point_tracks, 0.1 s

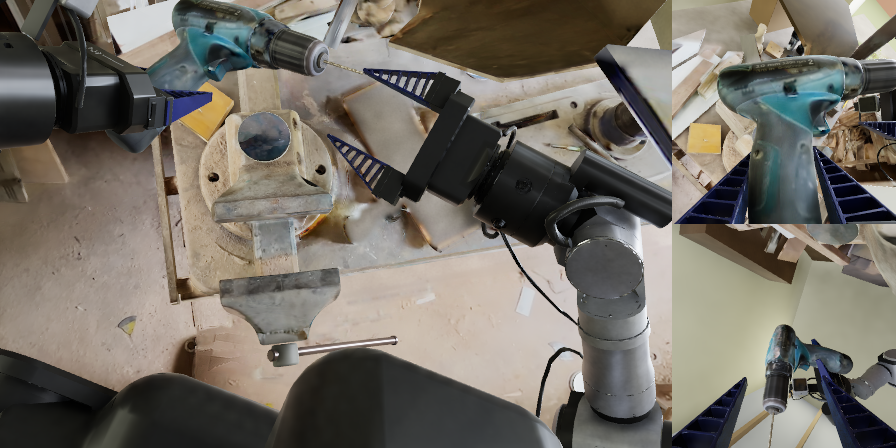R 19 -122 596, -85 -49 20, -48 87 6, 76. L -153 -141 578, 61 -26 75, 76 45 -47, 57. Camera 859, 11 -22 -97
0: (455.8, 160.7, 0.573)
1: (376.3, 67.3, 0.593)
2: (332.0, 147.7, 0.599)
10: (72.9, 96.2, 0.488)
11: (210.5, 98.5, 0.560)
12: (162.6, 73.7, 0.596)

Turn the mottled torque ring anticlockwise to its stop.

0: (443.1, 137.7, 0.557)
1: (358.0, 45.0, 0.574)
2: (314.2, 122.1, 0.565)
10: (72.1, 94.1, 0.485)
11: (197.5, 88.0, 0.565)
12: (175.5, 76.4, 0.582)
